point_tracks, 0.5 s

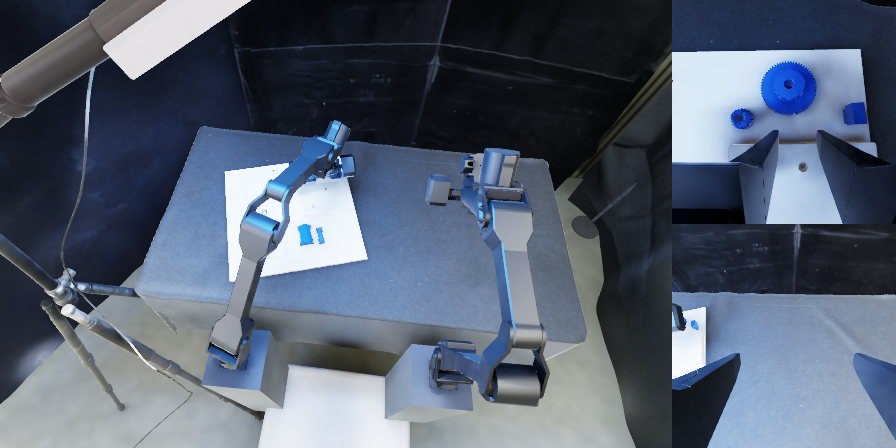R 286 -86 834, 4 -33 94, 100 8 -1, 86. L -45 -152 1122, -9 4 99, 99 -13 10, 29. Camera 952, 2 -51 -86
0: (480.8, 199.9, 0.720)
1: (439.6, 183.8, 0.834)
2: (486.7, 187.7, 0.833)
10: (323.6, 166.0, 1.003)
11: (329.1, 172.8, 1.124)
12: (313.2, 174.7, 1.120)

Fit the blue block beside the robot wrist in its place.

0: (480.8, 199.8, 0.720)
1: (439.6, 183.7, 0.834)
2: (486.8, 187.6, 0.833)
10: (344.8, 165.5, 1.030)
11: (347.2, 166.7, 1.151)
12: (331.5, 168.5, 1.146)
